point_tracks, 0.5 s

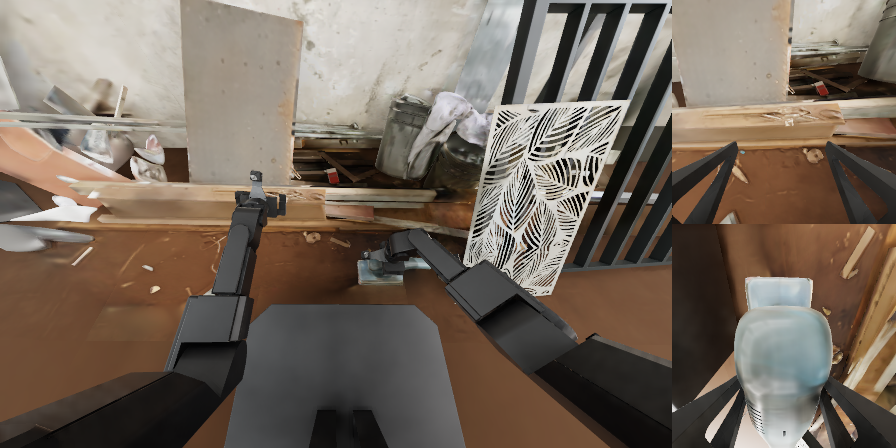R 190 148 701, 1 49 87, 0 -87 49, 69. L -234 -92 634, -7 -47 88, 99 7 11, 99. Base. Camera 939, 0 -50 -87
0: (395.6, 252.1, 0.597)
1: (388.6, 275.6, 0.680)
2: (385.5, 252.4, 0.723)
10: (255.8, 211.1, 0.528)
11: (284.8, 198.0, 0.641)
12: (248.3, 195.1, 0.628)
base: (0.000, 0.000, 0.000)

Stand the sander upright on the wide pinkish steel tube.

0: (396.4, 249.0, 0.592)
1: (388.0, 266.4, 0.687)
2: (386.4, 254.0, 0.709)
